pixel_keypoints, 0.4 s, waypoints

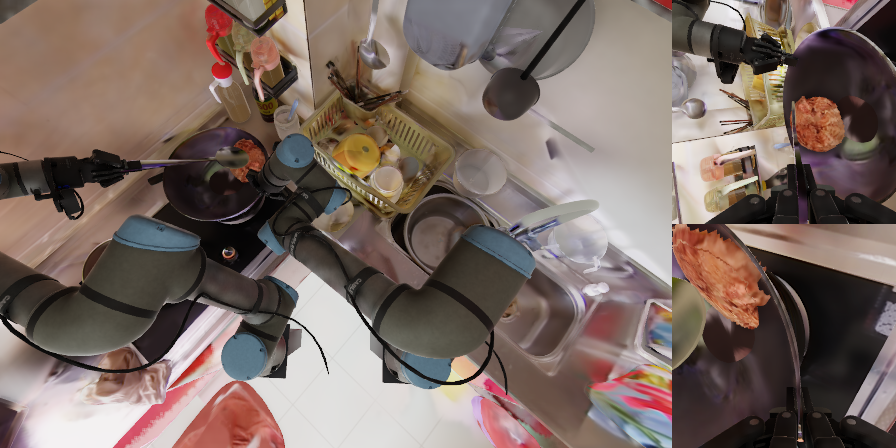R -223 -95 966, -43 21 88, 82 49 29, 5. L -515 -149 827, 80 -21 56, -43 44 79, 6. Camera 1095, 0 -29 -96

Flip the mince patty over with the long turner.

R437434500424451501429455499 L245422502303416497302411504
